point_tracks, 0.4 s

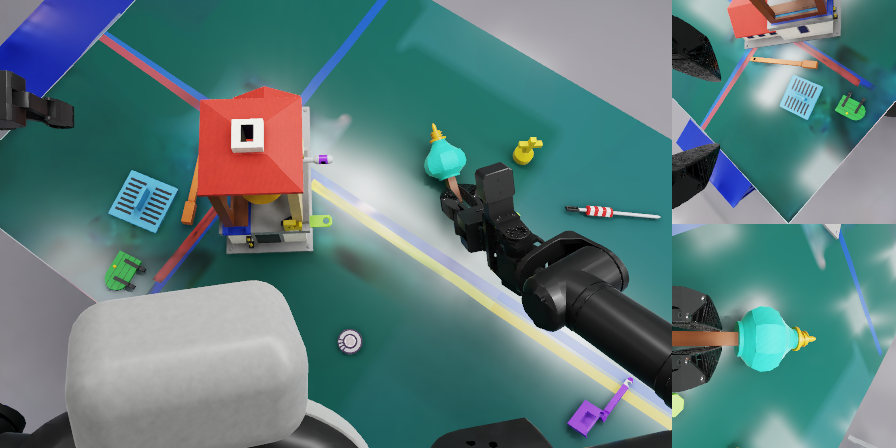R 209 -59 1157, -21 -45 87, 95 -29 8, 14. L -390 -132 856, -1 3 100, -100 3 -1, 63. Camera 1114, 0 -29 -96
0: (481.2, 220.9, 1.053)
1: (444.9, 193.4, 1.156)
2: (462.8, 187.9, 1.159)
10: (-8.3, 103.8, 0.736)
11: (7.4, 124.6, 0.856)
12: (70.6, 123.0, 0.857)

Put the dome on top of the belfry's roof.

0: (484.3, 217.5, 1.027)
1: (449.9, 187.9, 1.129)
2: (460.7, 184.6, 1.131)
10: (8.0, 105.5, 0.731)
11: (19.1, 124.5, 0.853)
12: (98.1, 123.7, 0.848)
